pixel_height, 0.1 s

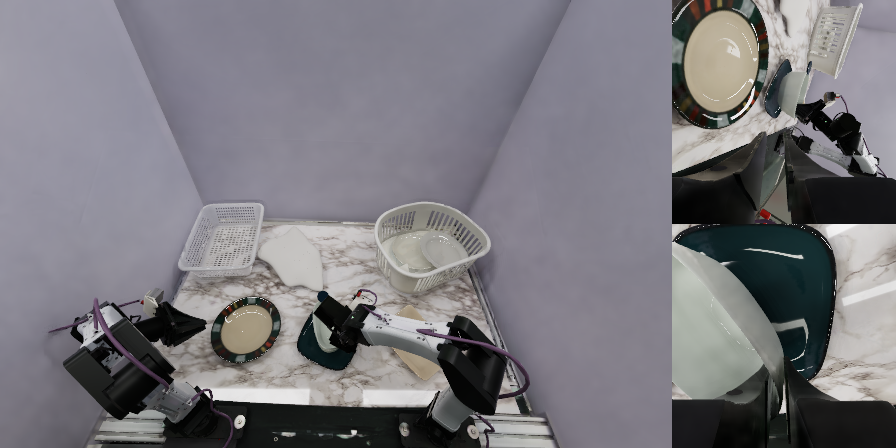R 31 835 330, -2 91 42, 91 19 -37, 10. L -362 735 337, 64 46 61, 33 -89 32, 19. Camera 902, 1 71 71, 100 -2 0

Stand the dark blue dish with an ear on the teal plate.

R342345051495501494490 L199323167500500500499
